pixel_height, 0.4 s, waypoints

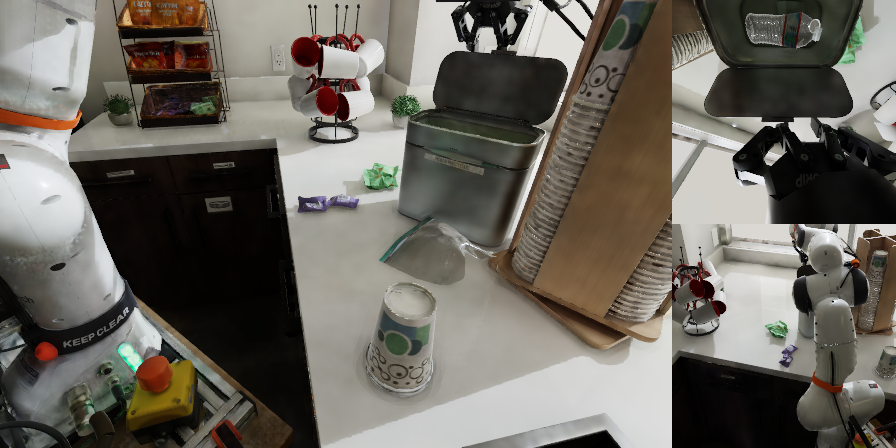R 305 88 741, 28 91 32, -76 1 65, 45. Camera 407, 0 55 83, 100 0 0

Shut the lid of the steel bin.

R473060320500500501501
